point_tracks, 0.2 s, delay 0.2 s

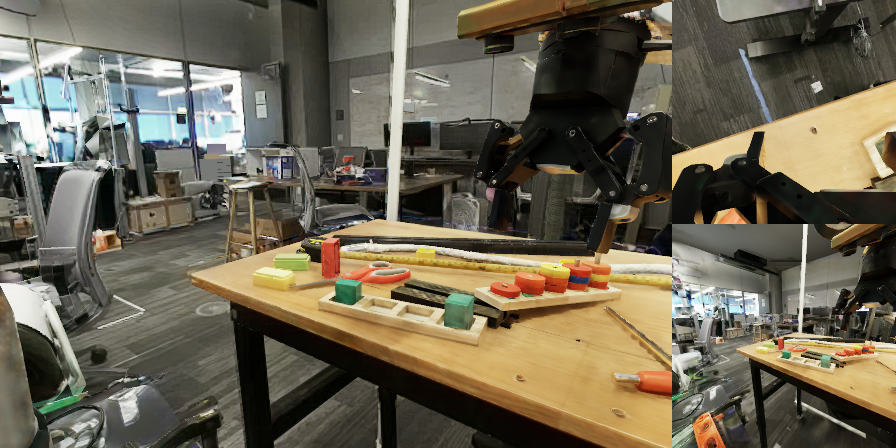R 175 15 339, -22 97 7, -52 -17 83, 79. Camera 233, -3 -98 -21
0: (579.0, 101.1, 0.331)
1: (606.3, 256.1, 0.297)
2: (492.6, 231.0, 0.380)

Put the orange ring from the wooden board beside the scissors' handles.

0: (567.3, 101.6, 0.391)
1: (592.7, 231.2, 0.359)
2: (502.6, 215.6, 0.447)
